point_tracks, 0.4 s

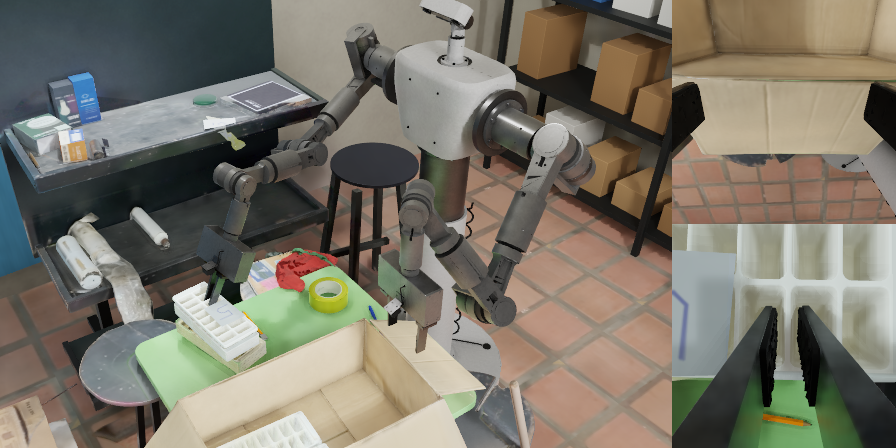R -324 194 1856, -32 91 26, -69 -41 60, 11. L 155 241 1580, 1 82 57, -53 -48 70, 94. Camera 1341, 0 -83 -56
0: (224.1, 257.1, 1.825)
1: (214.7, 301.5, 1.847)
2: (207.8, 295.9, 1.866)
10: (408.9, 291.0, 1.512)
11: (391.1, 318.3, 1.619)
12: (422.2, 348.3, 1.540)

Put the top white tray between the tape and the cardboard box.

0: (222.1, 246.4, 1.806)
1: (211.4, 290.4, 1.831)
2: (206.9, 286.8, 1.843)
10: (408.9, 291.1, 1.512)
11: (391.1, 318.3, 1.620)
12: (422.2, 348.4, 1.540)
